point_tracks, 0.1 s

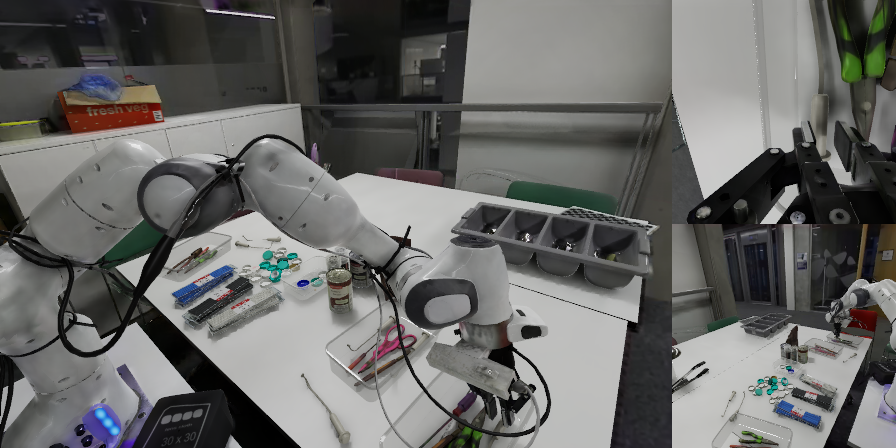R 301 349 602, 24 95 22, -62 -3 79, 23. Camera 627, -7 -91 -41
0: (491.1, 358.0, 0.576)
1: (511.9, 419.8, 0.585)
2: (488.5, 408.6, 0.619)

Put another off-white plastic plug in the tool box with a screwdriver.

0: (489.7, 343.3, 0.567)
1: (512.5, 407.5, 0.573)
2: (485.5, 395.0, 0.613)
